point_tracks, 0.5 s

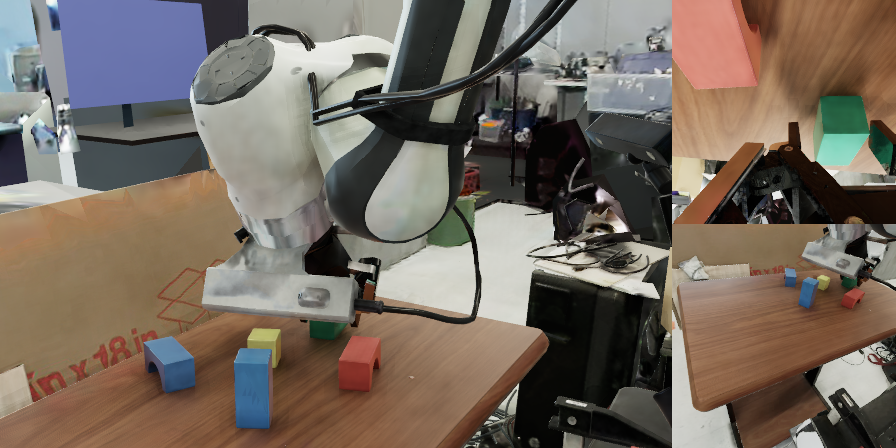R -7 98 812, 20 62 76, -95 -5 29, 54. Camera 315, 0 -97 -24
0: (304.4, 247.7, 0.721)
1: (362.4, 316.3, 0.801)
2: (298.2, 310.5, 0.823)

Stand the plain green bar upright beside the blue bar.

0: (303.3, 246.4, 0.722)
1: (342.5, 314.8, 0.808)
2: (313.2, 311.6, 0.818)
